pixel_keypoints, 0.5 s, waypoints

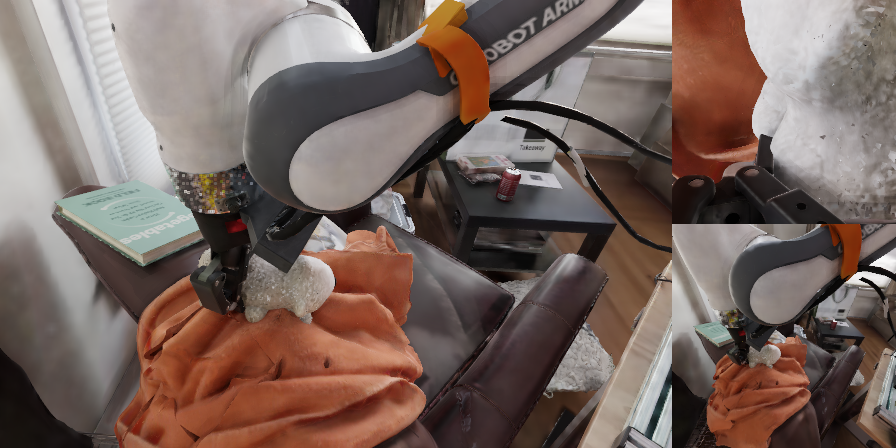R -103 76 493, 2 68 73, -39 68 -62, 76. Camera 784, 6 -81 -59

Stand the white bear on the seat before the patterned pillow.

R439381545465476508442517565
